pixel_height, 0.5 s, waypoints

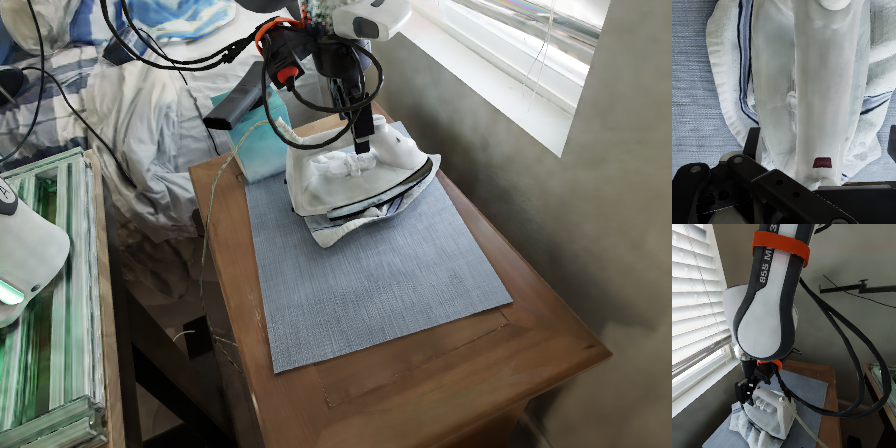R -27 406 542, 1 100 0, -24 0 97, 87. Camera 534, -10 74 66, 99 14 0

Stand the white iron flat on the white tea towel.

R343079226500501502499
